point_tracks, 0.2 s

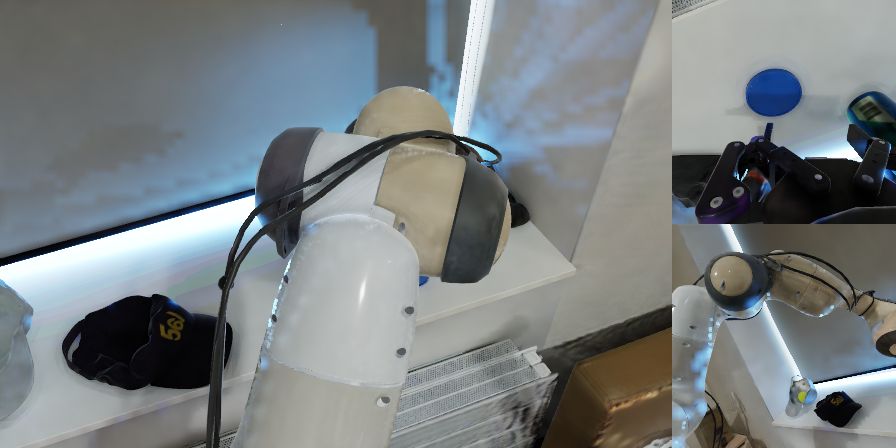R 109 43 1227, -22 39 90, -98 -8 -20, 88. Camera 907, 0 -75 -66
0: (414.3, 222.0, 1.119)
1: (420.6, 249.0, 1.237)
2: (366.1, 244.7, 1.216)

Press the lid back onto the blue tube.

0: (413.8, 217.0, 1.136)
1: (427.4, 255.1, 1.239)
2: (371.9, 246.0, 1.235)
